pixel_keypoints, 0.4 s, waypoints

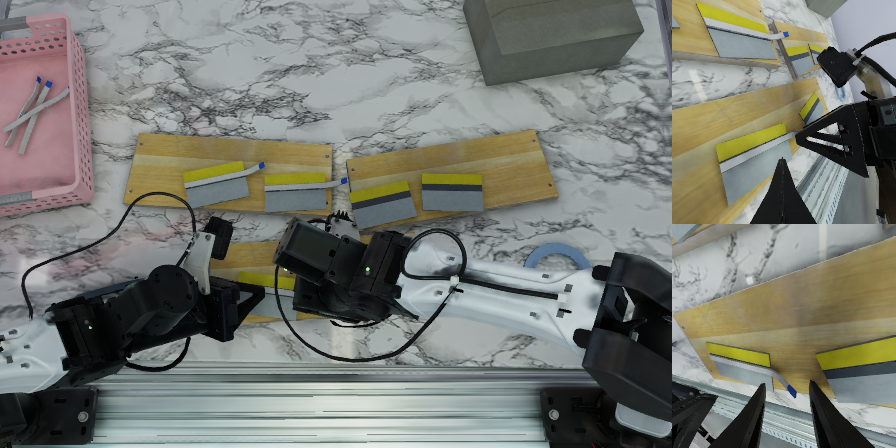R -27 102 819, -33 24 91, 93 25 27, 42. L -107 94 795, 70 -13 70, 72 9 -69, 0. Camera 849, 1 -30 -95

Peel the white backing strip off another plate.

R510588496458601495502616497
